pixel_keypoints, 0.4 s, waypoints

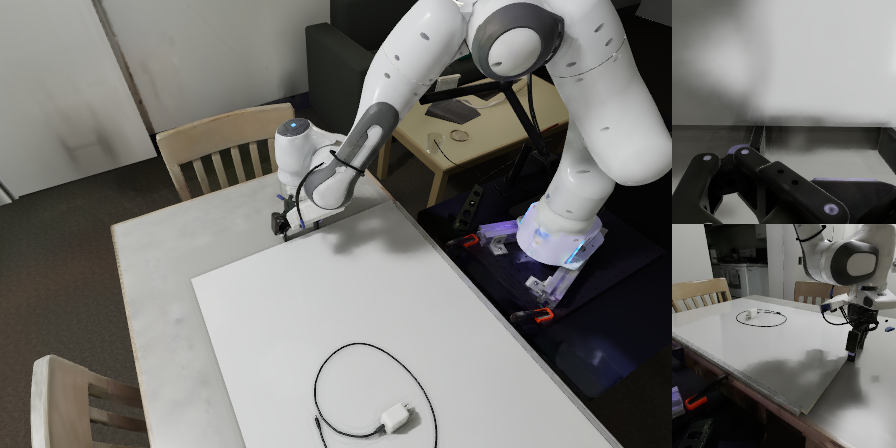R -96 28 1042, -2 66 75, -88 34 -33, 88. Camera 788, 0 -67 -74

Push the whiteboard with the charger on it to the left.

R463467496483505494449525497
